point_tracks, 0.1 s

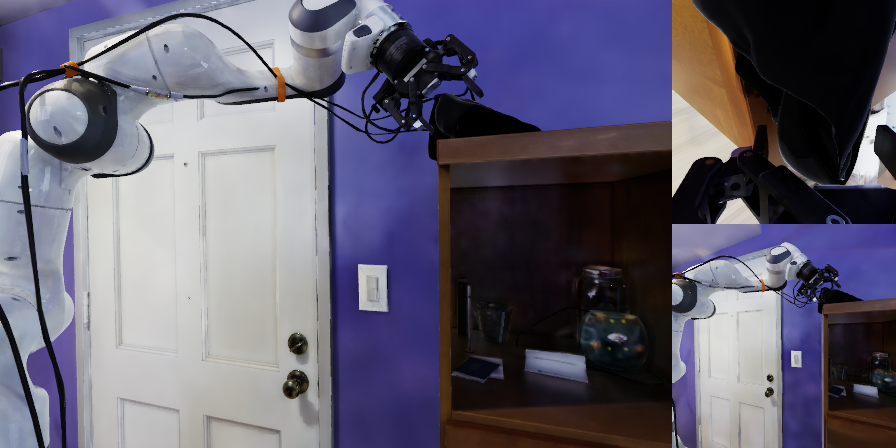R 183 -164 514, 52 78 -34, 69 -62 -38, 79. Camera 288, -1 -100 -1
0: (410.0, 65.5, 0.556)
1: (431.3, 138.7, 0.533)
2: (485.4, 89.9, 0.496)

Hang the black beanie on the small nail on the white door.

0: (411.5, 68.2, 0.557)
1: (444.3, 132.2, 0.528)
2: (476.4, 102.9, 0.506)
